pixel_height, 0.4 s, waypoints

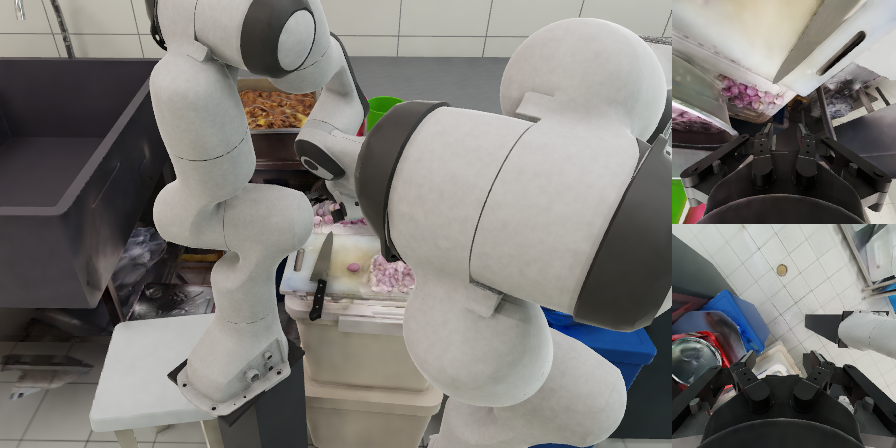R 403 537 652, 0 100 -3, -60 -2 -80, 85. L -31 694 1022, -32 71 62, -88 1 -47, 39. Camera 829, 0 60 80, 100 0 0

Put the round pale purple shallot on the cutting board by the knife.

L315214069502561502491
